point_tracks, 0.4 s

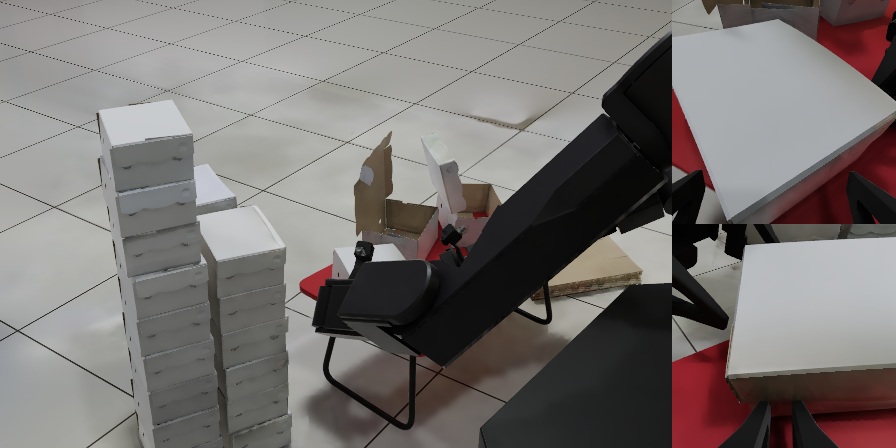R 145 124 1492, -91 41 -1, -22 -48 85, 12. L 57 128 1443, 27 -5 96, 95 15 -26, 80. Camera 871, -1 -87 -49
0: (481.7, 267.1, 1.493)
1: (421.8, 300.0, 1.478)
2: (416.3, 290.0, 1.505)
10: (351.9, 310.0, 1.327)
11: (398.5, 304.6, 1.430)
12: (341.7, 294.5, 1.456)

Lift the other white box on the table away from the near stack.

0: (483.1, 265.9, 1.490)
1: (422.9, 298.3, 1.474)
2: (417.5, 288.6, 1.501)
10: (357.7, 311.5, 1.332)
11: (405.1, 306.5, 1.432)
12: (349.1, 296.3, 1.460)
